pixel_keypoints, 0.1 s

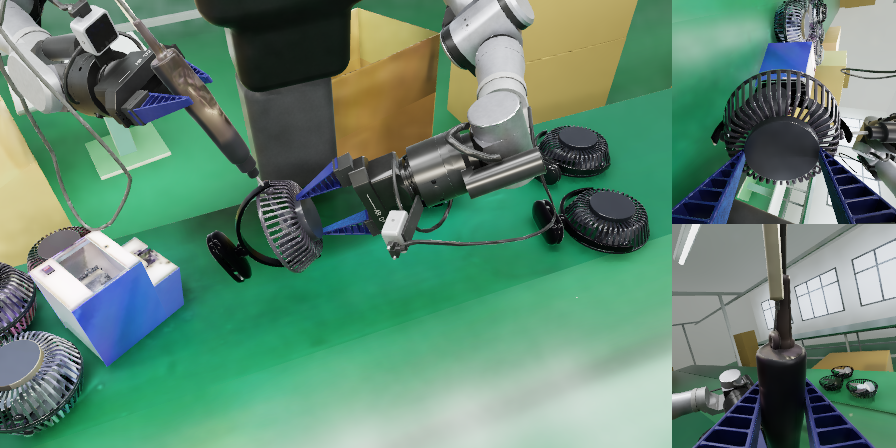R -165 -158 625, 76 11 -63, -47 77 -43, 37. L -31 -13 782, -90 36 24, -43 -64 -64, 74. Camera 700, -6 -73 -68

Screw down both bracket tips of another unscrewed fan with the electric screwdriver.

R302299493362283479351300505 L555441502472470520488504486
